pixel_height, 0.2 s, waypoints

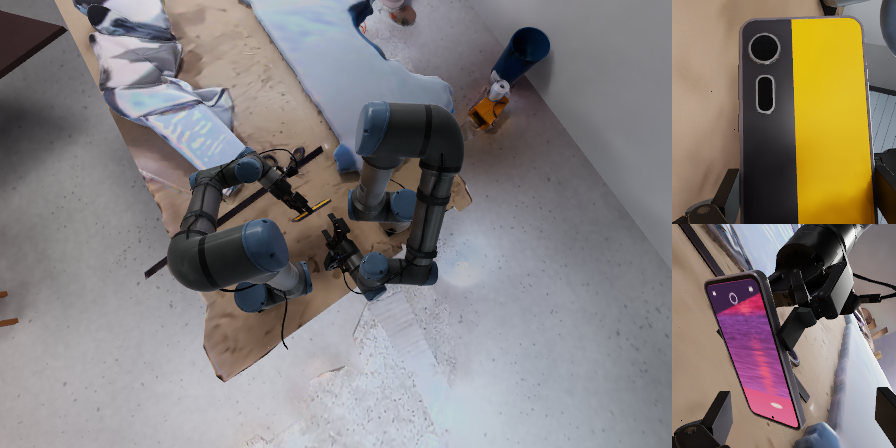R -33 989 156, -53 32 79, 27 -82 51, 87. L -109 1046 200, 68 45 -57, 48 -87 -12, 79. Camera 1163, 0 99 15, 100 0 0

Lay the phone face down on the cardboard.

R328224174500500500501 L308213105521507505460
